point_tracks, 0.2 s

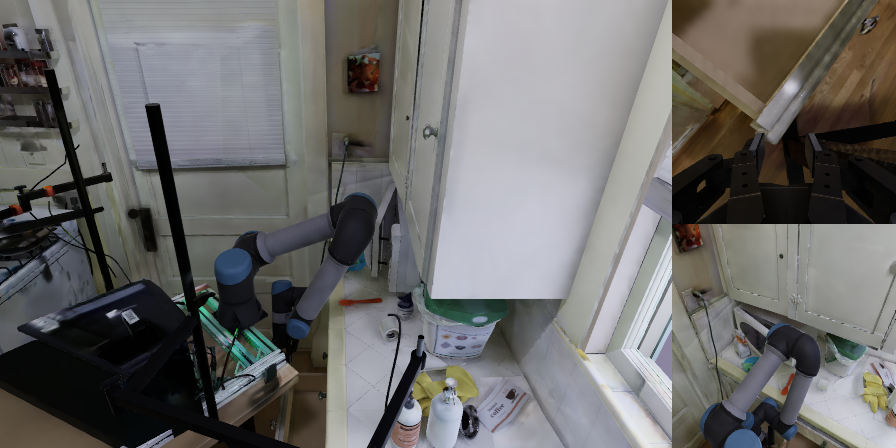R -197 513 1547, 1 100 8, -79 6 -61, 36. Camera 969, 0 -88 -48
0: (282.6, 330.0, 1.537)
1: (289.8, 359.3, 1.564)
2: (276.8, 363.3, 1.530)

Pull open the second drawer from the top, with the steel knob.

0: (282.7, 328.2, 1.537)
1: (289.8, 357.6, 1.564)
2: (276.8, 361.5, 1.530)
